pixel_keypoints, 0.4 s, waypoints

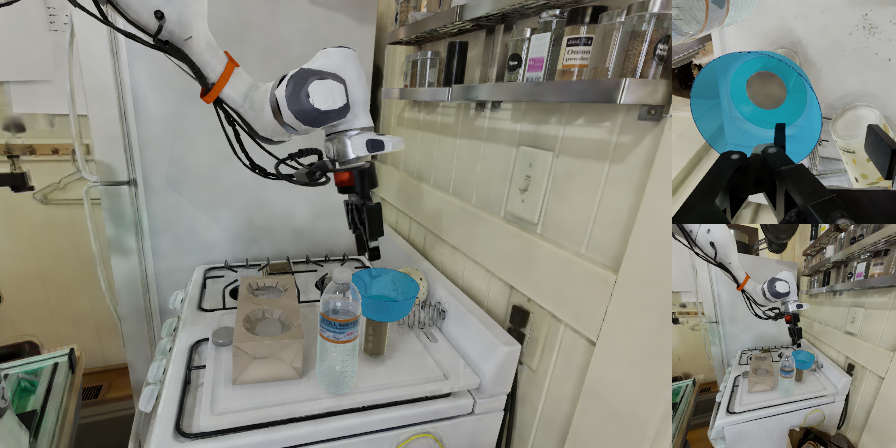R 59 52 670, 16 97 17, -24 -12 96, 60. Camera 501, 5 -94 -33

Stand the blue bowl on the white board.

R526479509544582510529566509
